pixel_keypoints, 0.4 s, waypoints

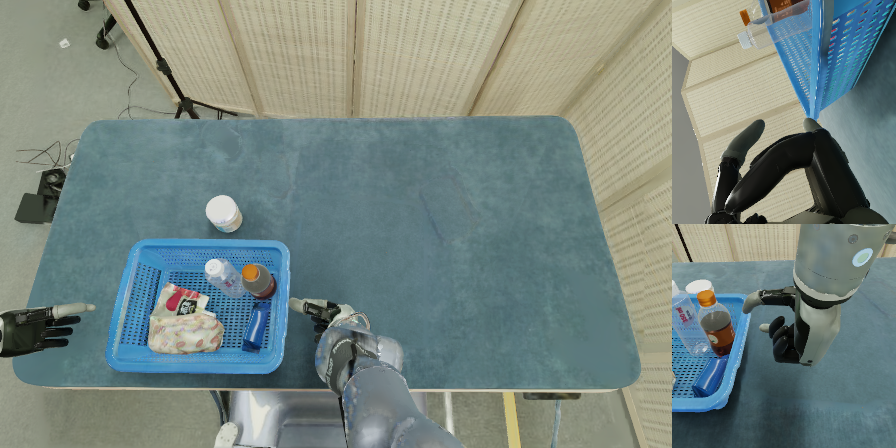R -68 151 689, -67 -60 43, 39 21 90, 39, tips -33 96 118, -51 130 138, -44 86 82, -52 85 64, -65 83 51. L -476 160 688, 73 -58 37, -32 20 93, 39, tips 25 89 120, 52 124 140, 48 82 96, 54 78 73, 64 80 57. Camera 846, 0 -37 -93

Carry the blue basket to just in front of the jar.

R511693487458622484475622494t500501499 L178697488250629497239630486t500501499i500500500
